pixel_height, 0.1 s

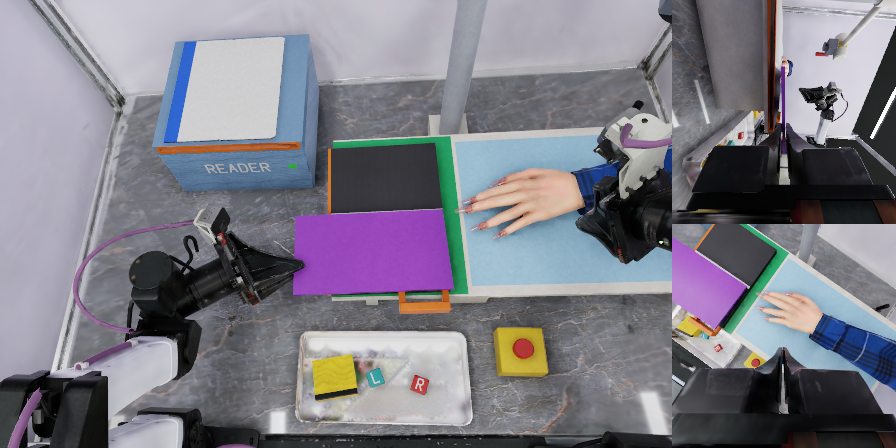R 258 577 275, -44 63 64, 82 -1 57, 0. L -126 668 263, 88 6 48, 3 -100 7, 4. Camera 835, -9 89 44, 100 10 0

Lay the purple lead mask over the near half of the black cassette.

R588219256499500500500 L294265166511502497496
